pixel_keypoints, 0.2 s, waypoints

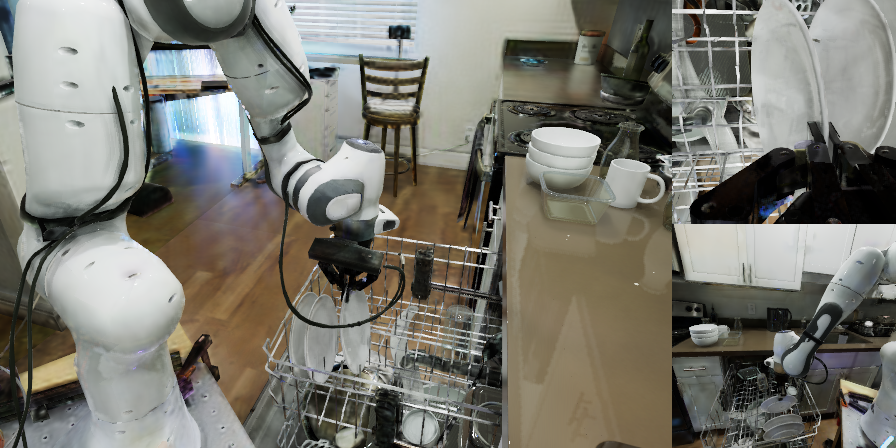R 21 154 944, -8 86 51, -95 -21 21, 7. Camera 488, 1 -87 -49

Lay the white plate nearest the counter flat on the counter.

R505491453509569454500566454
